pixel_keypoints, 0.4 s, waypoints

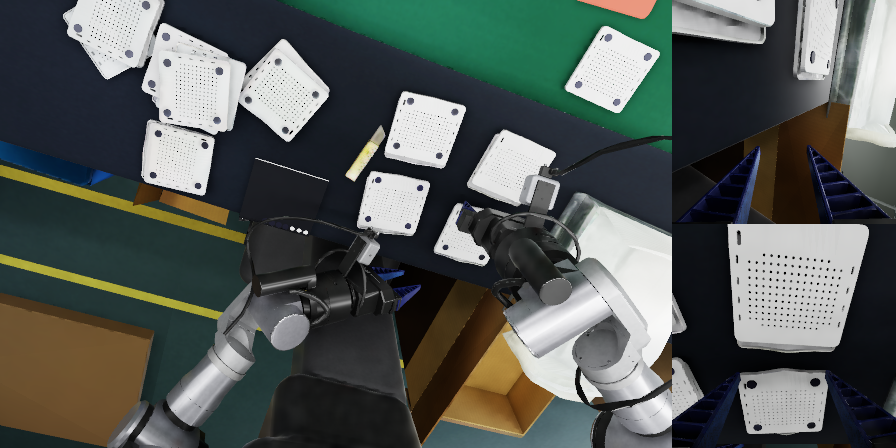R 262 -21 806, 0 -47 88, 95 26 14, 87. L 137 105 899, 85 -15 50, 51 46 -73, 48. Camera 751, 1 47 -88

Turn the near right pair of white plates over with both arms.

R675529514630466515673485510 L519604500582596503562569498
